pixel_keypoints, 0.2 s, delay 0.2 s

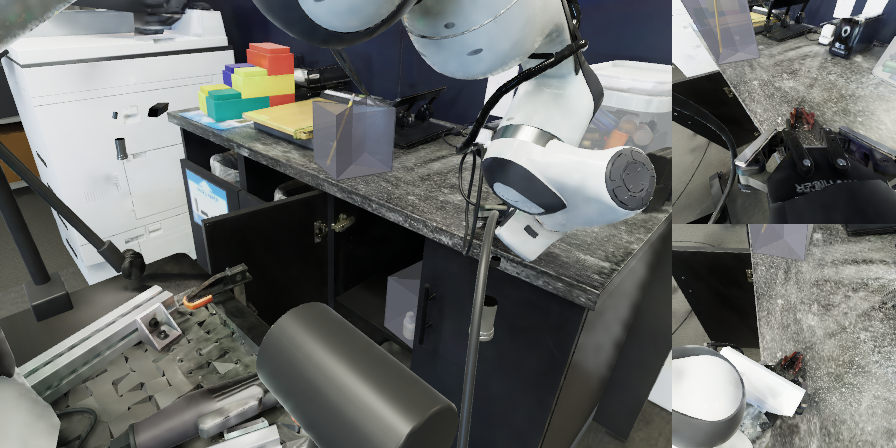R 290 -9 816, -9 11 99, 99 -4 10, 42. Camera 401, 0 -88 -48

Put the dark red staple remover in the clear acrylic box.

R688478503651493505661492500
